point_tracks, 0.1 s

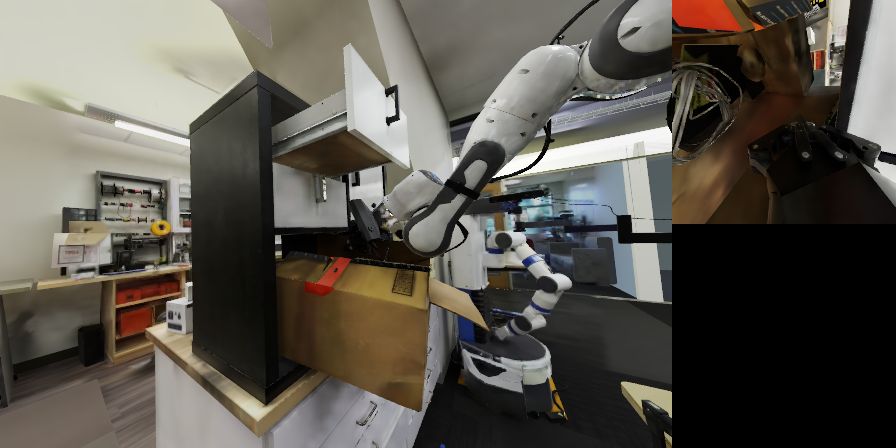R 39 81 717, -57 57 59, -32 -82 47, 0. Camera 370, -5 -100 5
0: (371.4, 228.1, 0.646)
1: (348.6, 250.5, 0.712)
2: (346.5, 245.2, 0.721)

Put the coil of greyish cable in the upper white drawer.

0: (367.4, 230.2, 0.650)
1: (345.5, 253.1, 0.714)
2: (343.4, 248.0, 0.724)
